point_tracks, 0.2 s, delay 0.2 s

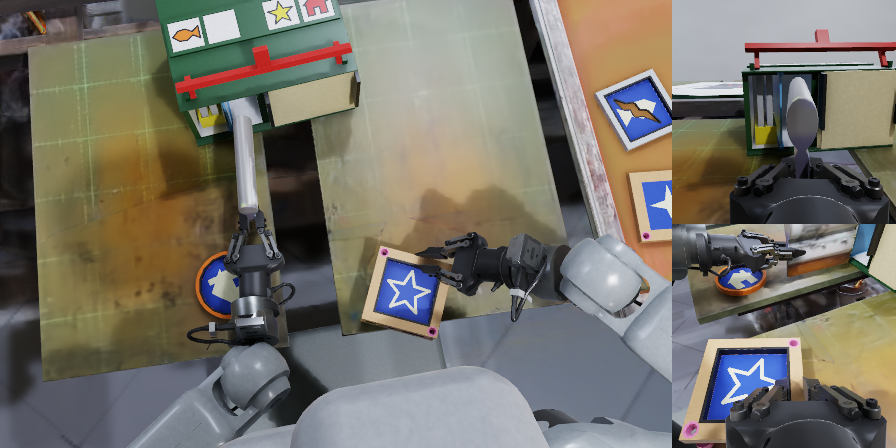R 130 59 1111, -69 -1 73, 26 -94 24, 18. L -136 -34 1126, -9 -90 43, 100 -9 2, 14. Camera 1153, 0 -24 -97
0: (481.3, 264.6, 1.023)
1: (415.1, 272.4, 1.106)
2: (420.6, 249.7, 1.115)
10: (254.6, 272.4, 1.075)
11: (262.0, 202.2, 1.127)
12: (240.8, 204.1, 1.126)

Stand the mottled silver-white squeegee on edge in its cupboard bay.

0: (481.9, 264.5, 1.027)
1: (417.4, 267.1, 1.112)
2: (420.3, 255.1, 1.117)
10: (254.6, 272.4, 1.075)
11: (257.6, 202.5, 1.127)
12: (245.1, 203.6, 1.126)
